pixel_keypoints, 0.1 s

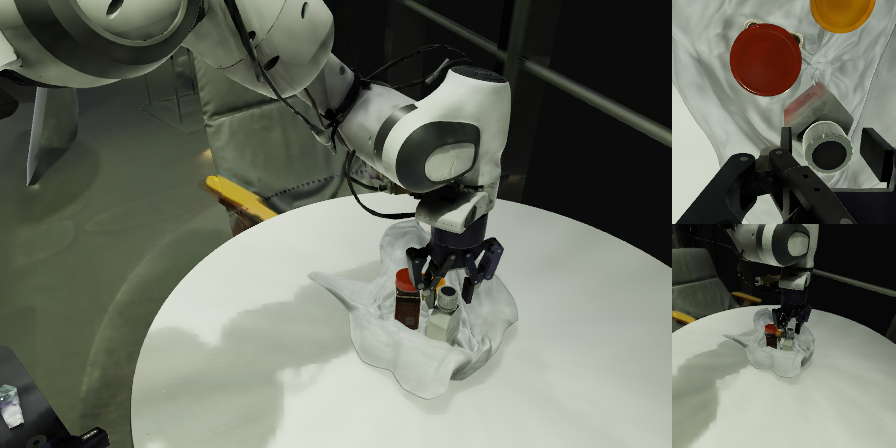R 170 112 844, 0 85 53, 98 -12 19, 52. Camera 648, 0 -85 -53

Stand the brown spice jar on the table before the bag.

R621511503584616501640603505
